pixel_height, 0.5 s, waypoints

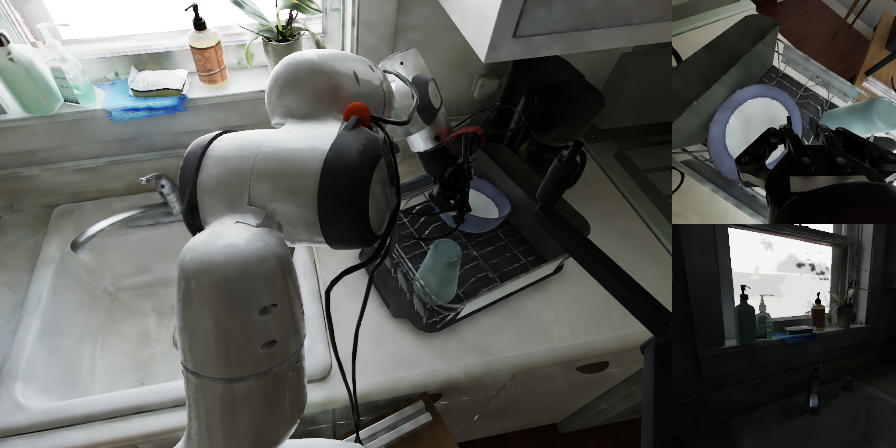R 261 689 577, 44 79 -42, -53 -14 -84, 36. Camera 835, 0 78 62, 100 0 0

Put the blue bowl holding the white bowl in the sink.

R462213147500500500464
